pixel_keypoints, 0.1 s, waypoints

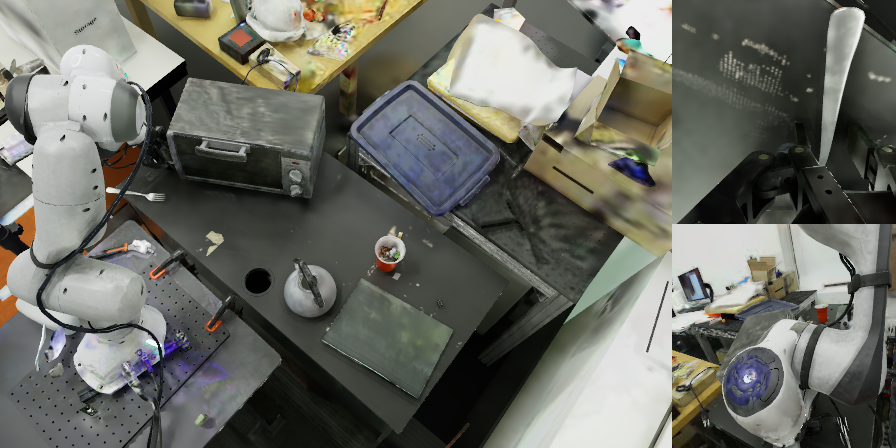R -495 -187 1537, 36 47 81, 15 -88 45, 34. Camera 1299, 0 -45 -89

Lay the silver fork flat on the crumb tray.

R310372501336412506338404496
